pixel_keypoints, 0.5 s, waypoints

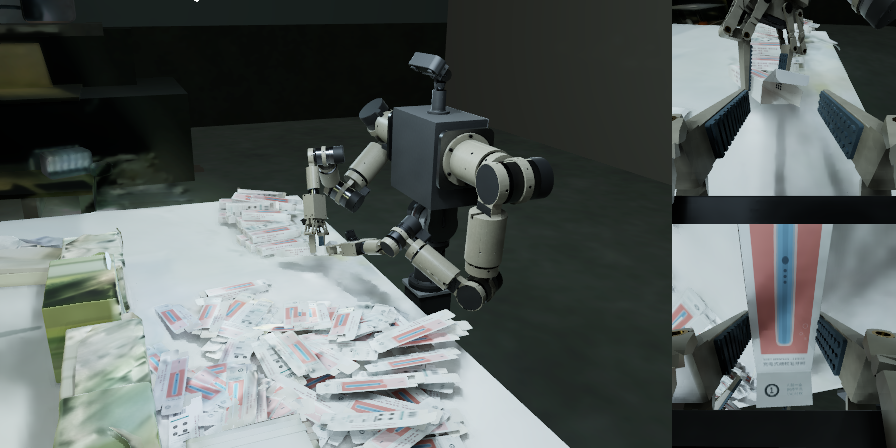R -60 84 2021, 7 99 -8, 49 4 87, 49. L 4 75 1955, -46 4 89, 87 -16 46, 58. Camera 861, 0 -94 -34

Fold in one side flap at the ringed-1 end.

R481483497477537502488537493 L517537498511534499487538495
